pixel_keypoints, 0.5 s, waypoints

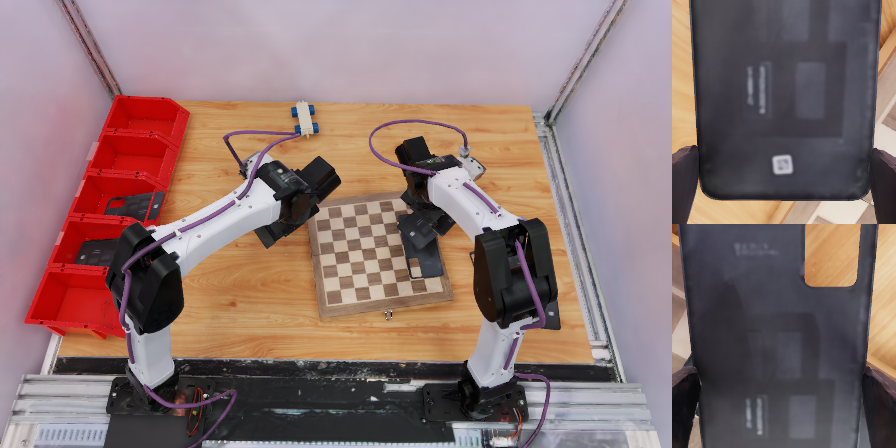R 212 -18 1056, 40 12 91, 64 67 -37, 76. L -111 -3 982, -32 -2 95, 78 -58 25, 76. Camera 992, 1 -49 -87

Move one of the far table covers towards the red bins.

R525511463509498464546513491 L371441498376435496355486495
